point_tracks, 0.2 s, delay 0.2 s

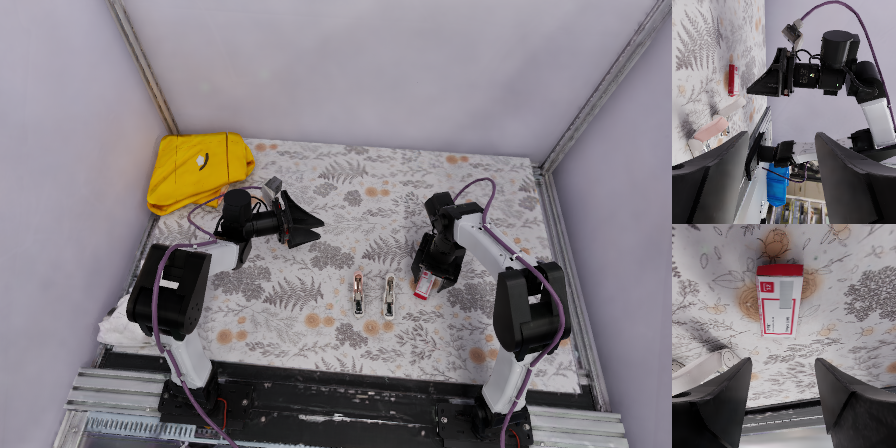R 230 142 999, -2 52 86, 91 36 -20, 55. L -47 10 949, 94 -17 30, 17 -51 -84, 57. Camera 987, 2 -52 -86
0: (440.4, 260.1, 0.896)
1: (414.4, 275.5, 1.006)
2: (443.6, 287.3, 0.991)
10: (265.6, 237.1, 0.914)
11: (318.3, 219.6, 0.917)
12: (314.0, 235.9, 0.982)

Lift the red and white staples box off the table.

0: (440.4, 260.1, 0.896)
1: (414.2, 275.5, 1.006)
2: (443.8, 287.3, 0.991)
10: (261.6, 225.4, 0.921)
11: (312.8, 207.1, 0.905)
12: (313.3, 224.7, 0.972)
